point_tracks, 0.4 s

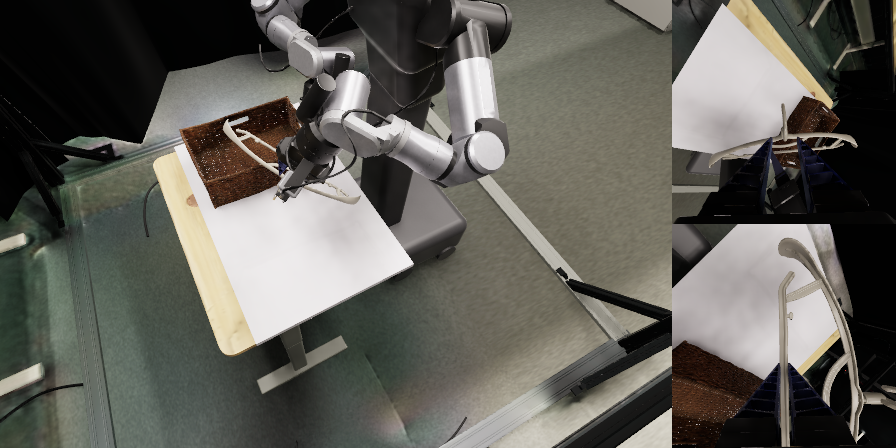R -75 -147 1076, -12 81 58, -16 56 -81, 13. L -110 -106 913, -47 36 80, -80 -56 -22, 37. Camera 1052, 0 -54 -84
0: (312.0, 128.2, 1.006)
1: (309.7, 167.3, 1.089)
2: (307.1, 172.7, 1.063)
10: (310.2, 151.6, 0.816)
11: (278.0, 170.7, 0.906)
12: (298.5, 185.1, 0.919)

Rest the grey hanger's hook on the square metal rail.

0: (312.0, 128.2, 1.006)
1: (309.2, 168.3, 1.084)
2: (307.6, 171.7, 1.068)
10: (308.0, 154.5, 0.825)
11: (277.4, 173.8, 0.916)
12: (295.8, 186.7, 0.927)
